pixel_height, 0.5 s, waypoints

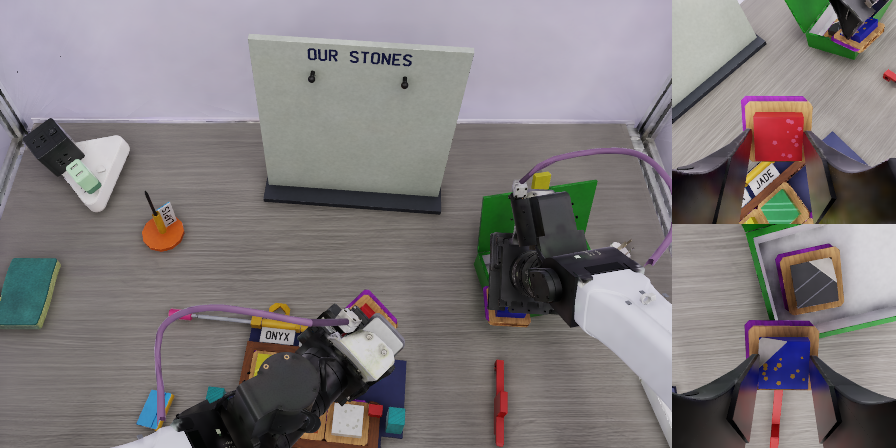R 251 776 380, 3 86 51, 100 -1 -6, 40. L 37 689 293, 63 22 75, 69 30 -66, 40. Camera 861, 0 84 54, 100 -1 0

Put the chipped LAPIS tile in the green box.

R586248101509471501460 L391348124454458503460
